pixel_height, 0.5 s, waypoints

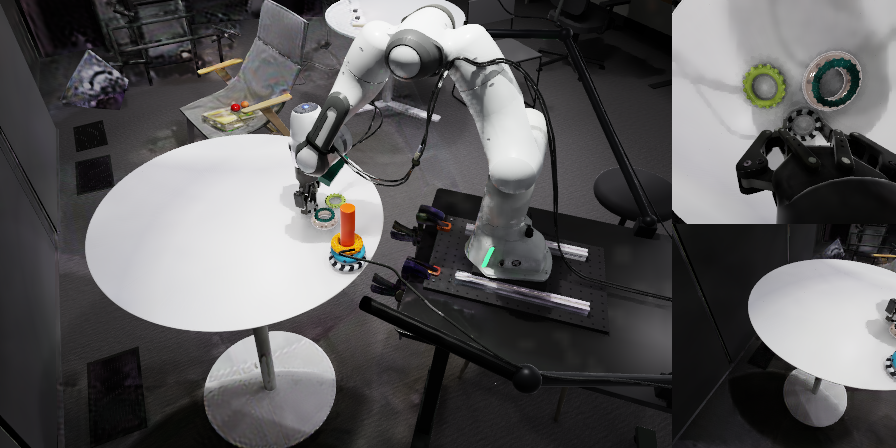R -90 1029 1228, -1 100 0, -41 0 -91, 61. Camera 1045, 0 67 74, 100 0 0

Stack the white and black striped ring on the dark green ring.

R321199078500501499479
